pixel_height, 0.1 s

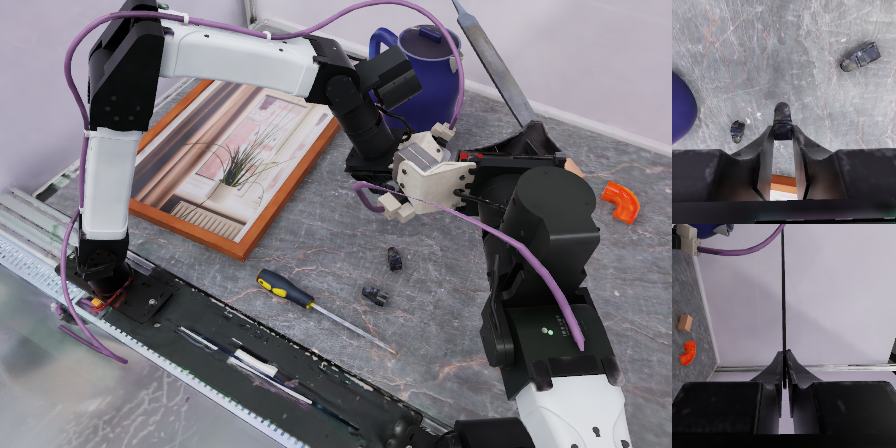R 207 373 420, 6 -1 100, 0 -100 -1, 4. L 74 628 584, 45 89 -2, -40 18 -90, 19. Camera 716, 0 78 62, 100 0 0

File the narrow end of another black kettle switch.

R528133344500500500496 L366203066490507516481
